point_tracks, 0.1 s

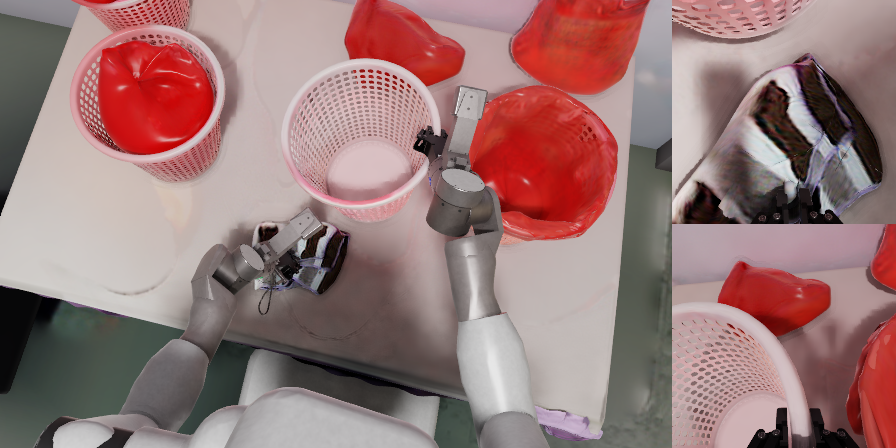R 182 -165 1134, 1 -52 85, 97 21 12, 17. L -92 72 1336, 35 -1 94, 60 77 -21, 9. Camera 1355, 0 -28 -96
0: (444.6, 162.4, 1.031)
1: (425.7, 131.2, 1.131)
2: (445.1, 135.9, 1.136)
10: (268.1, 261.4, 1.223)
11: (297.3, 262.9, 1.333)
12: (289.3, 252.2, 1.339)

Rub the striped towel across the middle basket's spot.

0: (444.6, 162.5, 1.031)
1: (430.2, 132.3, 1.132)
2: (440.6, 134.9, 1.135)
10: (275.4, 265.2, 1.225)
11: (302.5, 266.4, 1.335)
12: (297.4, 258.9, 1.340)
